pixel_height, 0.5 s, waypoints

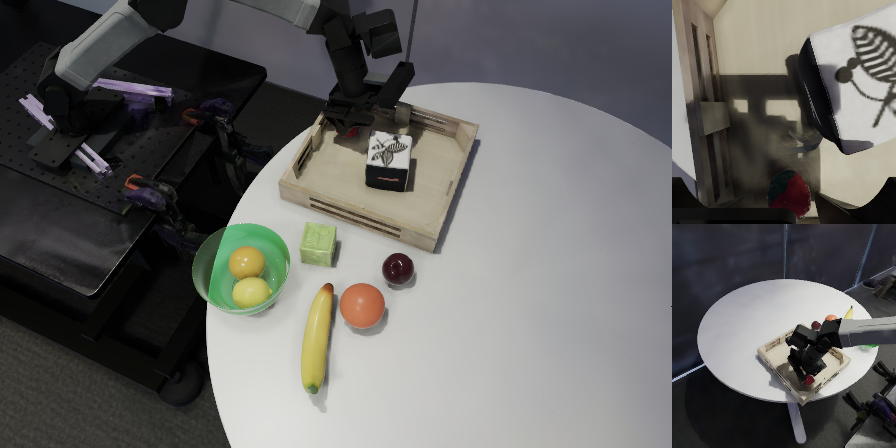R 25 729 700, 28 96 -7, -48 7 -87, 64. Camera 770, 0 85 53, 100 0 0

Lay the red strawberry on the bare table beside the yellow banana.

R346124028500500502499
